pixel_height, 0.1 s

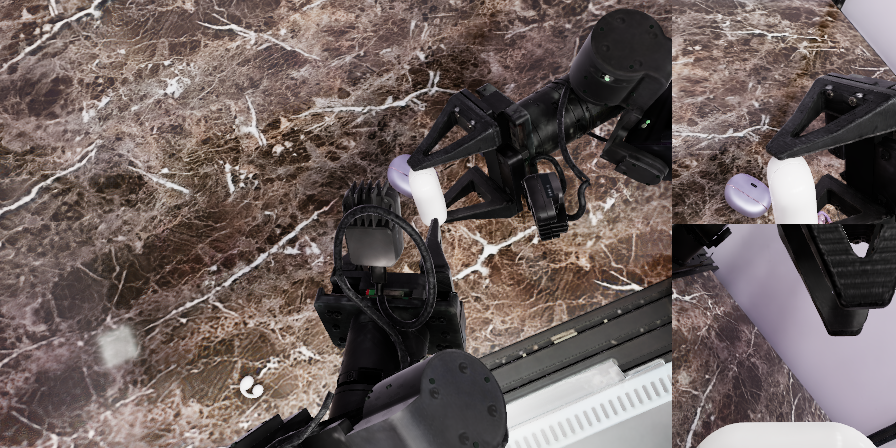R 85 549 138, -86 4 -50, -33 -80 51, 68. L 56 494 85, 22 46 86, 95 -32 -7, 40. Camera 753, 0 98 19, 100 0 0

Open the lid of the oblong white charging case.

R452168235506506517496 L419234260499486515501
